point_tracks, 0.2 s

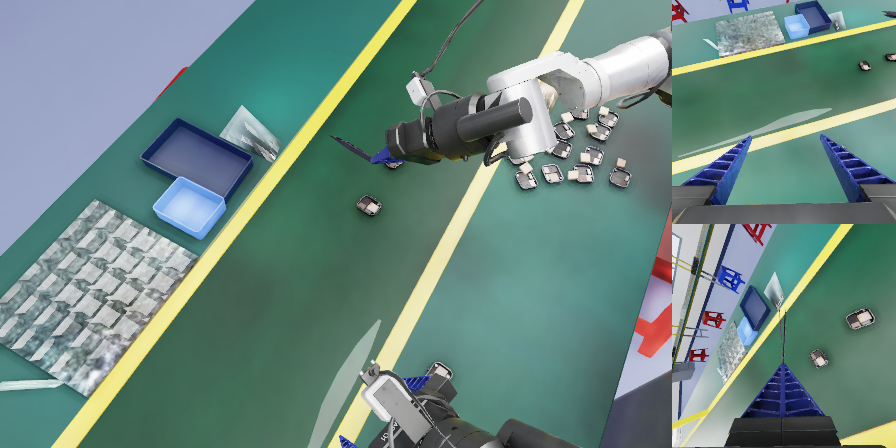R 70 -114 954, -67 9 73, 74 5 67, 2. L 47 252 727, -50 -6 86, 70 -61 36, 103. Camera 925, 0 -51 -86
0: (429.7, 146.4, 0.866)
1: (371.3, 158.7, 0.947)
2: (379.7, 160.4, 0.961)
10: (428.6, 447.9, 0.624)
11: (400.7, 377.8, 0.749)
12: (339.1, 444.9, 0.705)

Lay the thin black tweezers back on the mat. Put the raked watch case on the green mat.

0: (447.9, 155.5, 0.864)
1: (387.7, 168.7, 0.945)
2: (395.1, 168.9, 0.958)
10: (428.6, 447.9, 0.624)
11: (400.8, 377.7, 0.750)
12: (339.0, 445.0, 0.705)
